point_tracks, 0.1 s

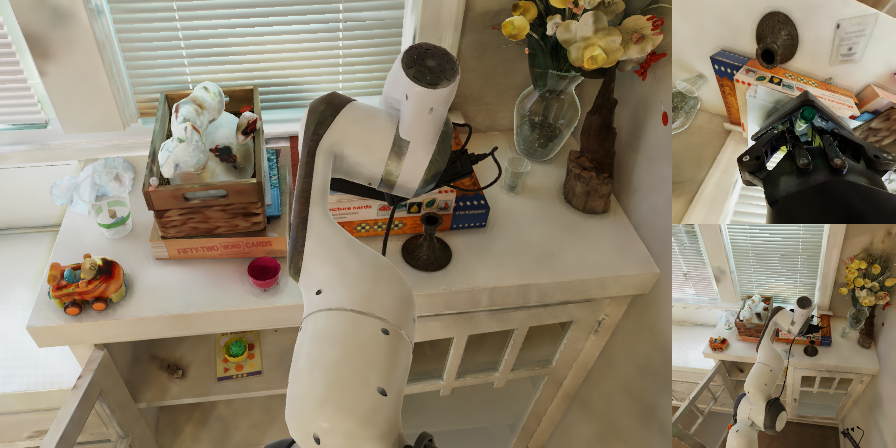R 83 -98 975, -8 25 96, -92 36 -17, 28. Camera 1170, 0 -71 -71
0: (395.5, 140.7, 0.860)
1: (395.5, 163.3, 0.979)
2: (370.8, 172.6, 0.971)

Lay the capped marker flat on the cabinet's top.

0: (395.6, 141.4, 0.859)
1: (395.0, 164.6, 0.978)
2: (371.3, 173.4, 0.971)
